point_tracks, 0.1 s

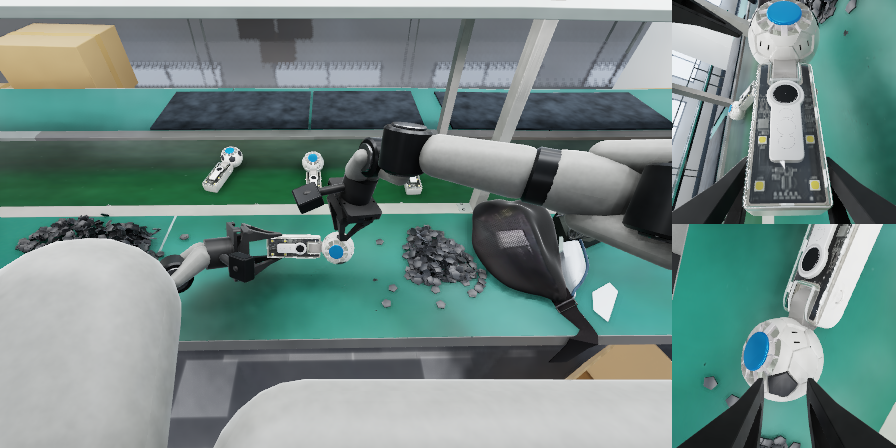R 11 14 638, -24 71 66, -35 -70 62, 26. L -121 45 673, 88 -8 48, -4 97 24, 45. Base. Camera 615, 1 -70 -72
0: (359.9, 181.3, 0.558)
1: (346.4, 239.9, 0.623)
2: (337.7, 222.7, 0.652)
10: (213.9, 253.6, 0.615)
11: (276.2, 261.2, 0.680)
12: (276.0, 230.7, 0.665)
base: (0.000, 0.000, 0.000)

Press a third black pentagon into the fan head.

0: (369.4, 175.7, 0.549)
1: (356.7, 236.0, 0.614)
2: (345.9, 218.4, 0.643)
10: (214.0, 243.2, 0.611)
11: (276.1, 245.3, 0.673)
12: (277.0, 236.1, 0.667)
base: (0.000, 0.000, 0.003)
